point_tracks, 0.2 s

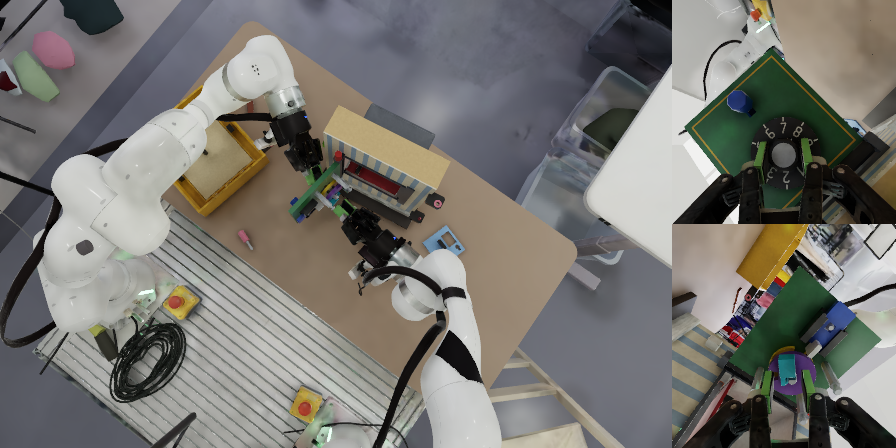R 16 -40 1106, -73 -68 10, -44 36 -82, 29. L -52 -114 1103, 36 91 19, 42 -34 84, 33. Camera 1267, 0 -14 -99
0: (377.9, 240.9, 1.095)
1: (346.5, 204.9, 1.126)
2: (338.0, 211.4, 1.086)
10: (297.2, 132.2, 1.080)
11: (320.0, 175.7, 1.125)
12: (310.2, 181.0, 1.081)

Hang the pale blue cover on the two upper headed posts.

0: (381.0, 244.4, 1.093)
1: (349.3, 208.4, 1.124)
2: (341.0, 215.0, 1.084)
10: (297.1, 132.2, 1.081)
11: (317.0, 177.3, 1.112)
12: (313.3, 179.3, 1.095)
